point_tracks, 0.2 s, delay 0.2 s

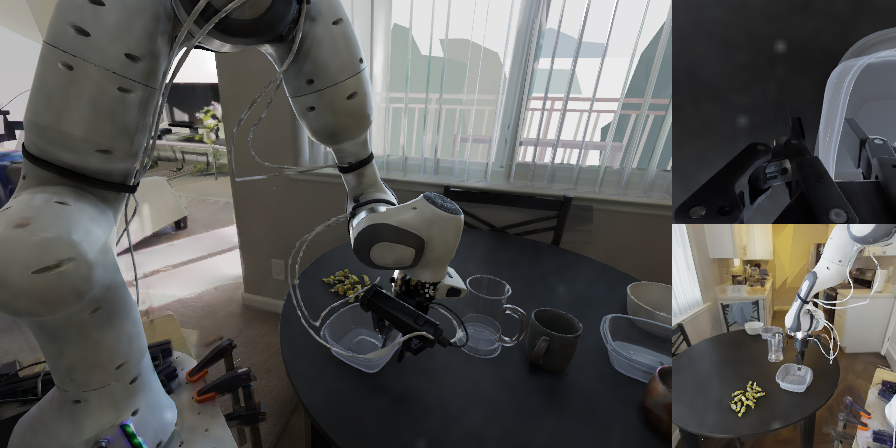R 118 261 749, -16 86 49, -80 -40 44, 34. Camera 584, 0 -92 -40
0: (408.0, 306.9, 0.691)
1: (404.8, 358.0, 0.737)
2: (381.8, 343.4, 0.761)

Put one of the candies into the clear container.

0: (410.5, 268.5, 0.684)
1: (409.1, 322.9, 0.729)
2: (385.6, 309.9, 0.754)
